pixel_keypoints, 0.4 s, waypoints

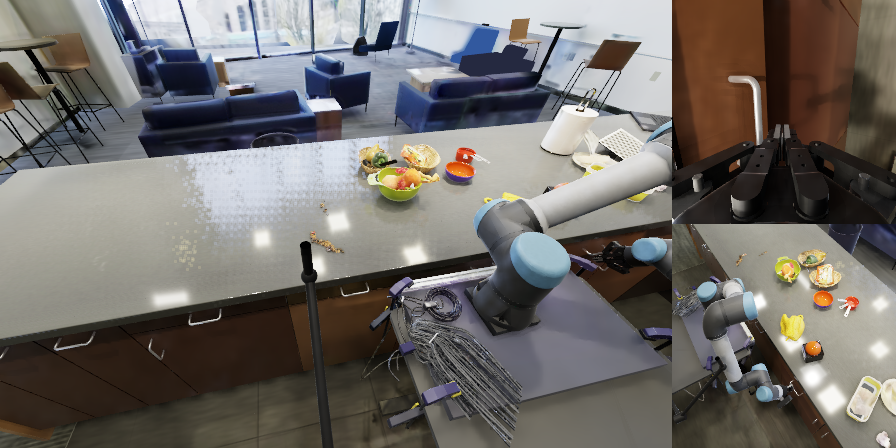R 1060 140 1072, -13 21 97, 16 97 -19, 1. Camera 721, 0 -73 -68

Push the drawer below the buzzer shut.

R791541517756544514757548517
